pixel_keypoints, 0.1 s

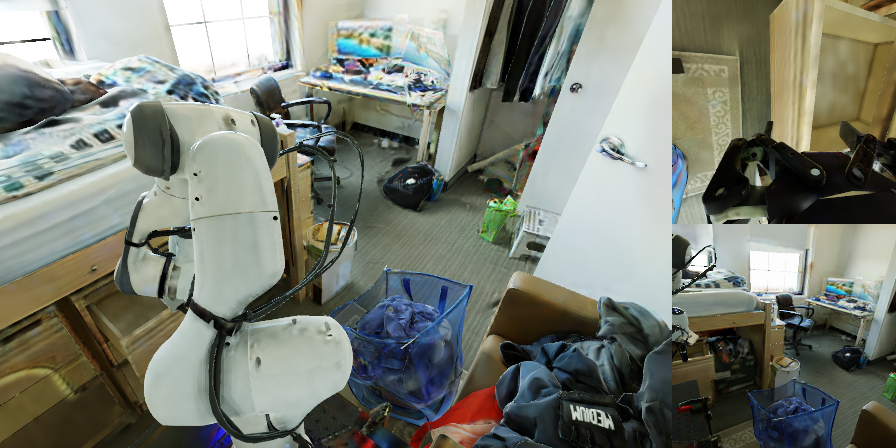R -447 212 1025, -35 59 73, -73 -66 19, 89. Camera 1526, 0 -81 -59

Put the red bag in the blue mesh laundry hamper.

R369549484380600482357568486
